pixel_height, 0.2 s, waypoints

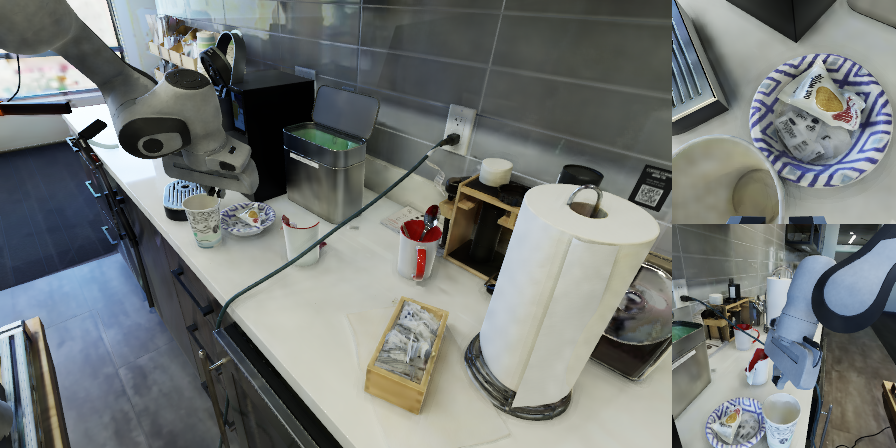R -265 391 751, -7 93 35, 98 13 -15, 9. Camera 542, 1 53 85, 100 -2 0

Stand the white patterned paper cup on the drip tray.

R217198130500500499502
